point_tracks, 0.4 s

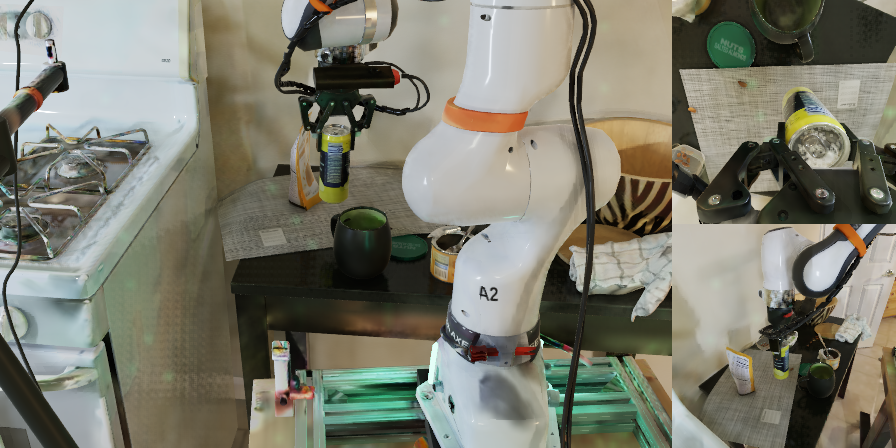R -1 -147 1413, -4 86 50, -98 6 -18, 58. Camera 760, 0 -87 -49
0: (338.0, 83.8, 1.353)
1: (355.8, 144.4, 1.420)
2: (314.8, 146.1, 1.406)

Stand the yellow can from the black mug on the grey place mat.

0: (334.2, 107.8, 1.391)
1: (340.9, 165.9, 1.456)
2: (321.3, 166.7, 1.449)
